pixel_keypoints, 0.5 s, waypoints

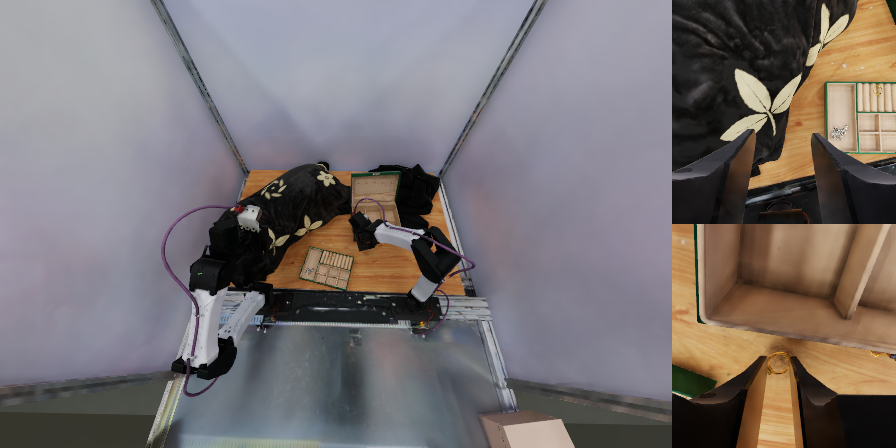R 130 110 1008, -5 18 98, 97 -24 9, 20. L -250 48 748, 23 -40 89, 97 20 -16, 45. Camera 949, -2 -51 -86

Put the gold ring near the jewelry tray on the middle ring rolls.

R532530492524533494529531493 L408548500436523501421518498
